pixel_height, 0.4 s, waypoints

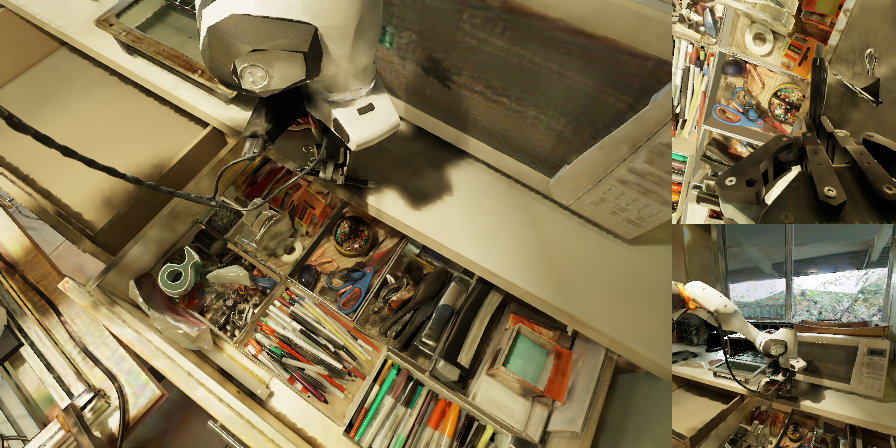R 2 501 344, 0 100 0, 24 0 97, 11. Camera 757, 0 89 45, 100 0 0

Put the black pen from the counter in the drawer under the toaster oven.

R318148321499501501489
